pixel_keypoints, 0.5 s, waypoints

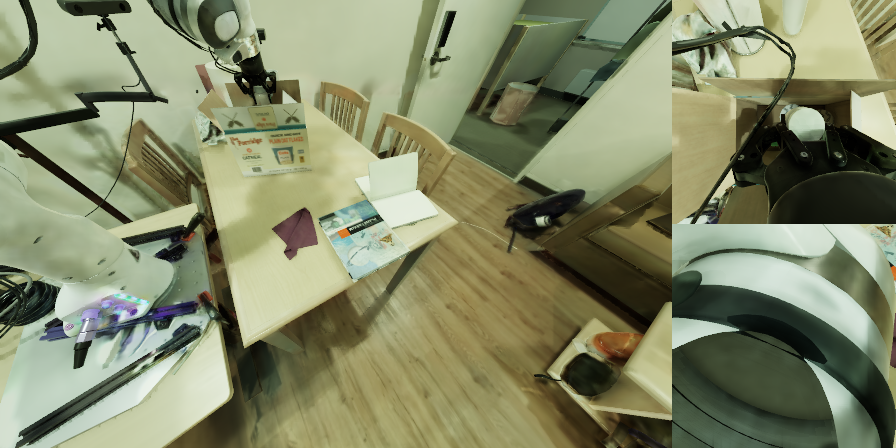R -284 -481 729, -8 29 96, 98 -13 12, 52. Camera 517, 1 -62 -78

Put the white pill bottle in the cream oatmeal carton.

R424303589429344579437343572
